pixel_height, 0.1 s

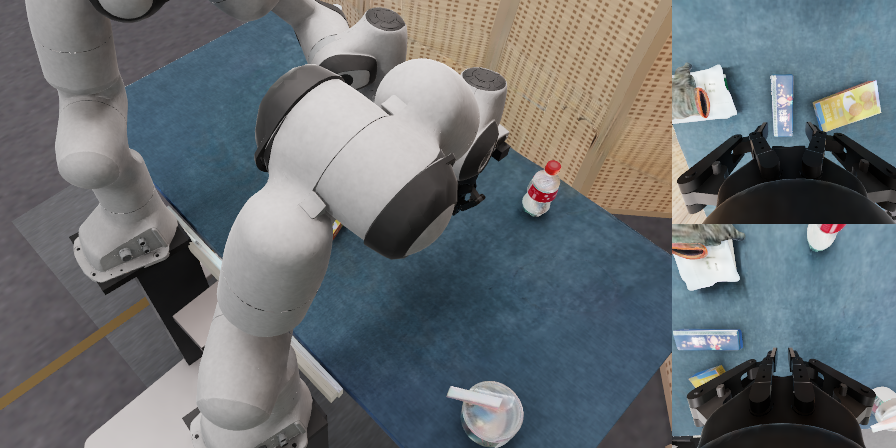R 230 931 693, 0 100 0, 65 0 -76, 18. L 83 930 845, 0 100 0, -76 0 -65, 60. Camera 1064, 0 82 57, 100 0 0

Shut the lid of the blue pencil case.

done
